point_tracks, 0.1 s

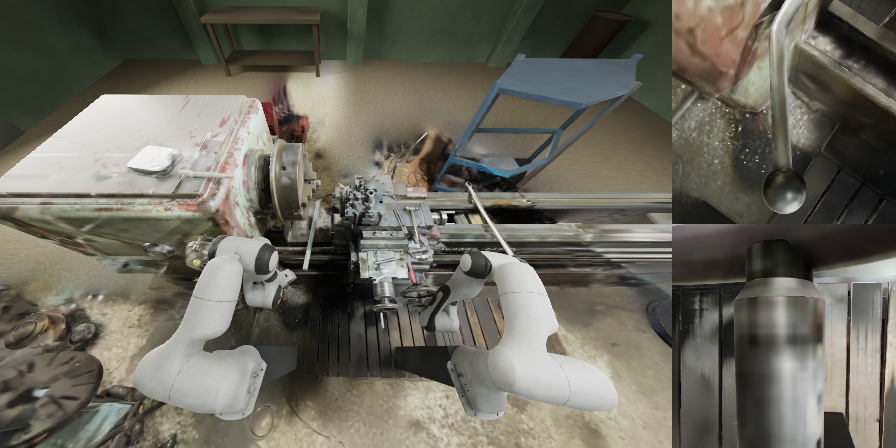R 509 518 1184, -14 56 82, 99 7 12, 24. L -324 373 1176, -6 47 88, 82 -48 31, 7. Camera 962, 0 -53 -85
0: (432.1, 306.2, 1.086)
1: (417.9, 310.6, 1.181)
2: (424.7, 310.8, 1.187)
10: (277.2, 282.6, 1.070)
11: (283.5, 285.5, 1.180)
12: (279.3, 288.2, 1.172)

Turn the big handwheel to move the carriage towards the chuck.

0: (432.2, 306.0, 1.086)
1: (418.6, 310.4, 1.181)
2: (424.2, 310.5, 1.186)
10: (276.9, 282.3, 1.069)
11: (283.2, 285.2, 1.179)
12: (278.8, 287.9, 1.170)
